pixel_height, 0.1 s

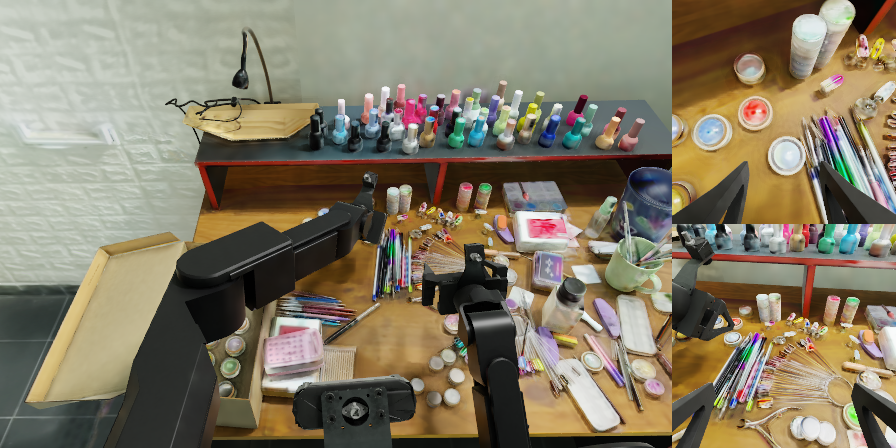R 202 696 507, -9 32 94, 99 -1 10, 99. L 55 786 691, 26 76 59, 92 -2 -38, 51. Camera 855, -1 75 66, 100 2 0

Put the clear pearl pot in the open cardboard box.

R454267158500500500499 L366227057500499500501
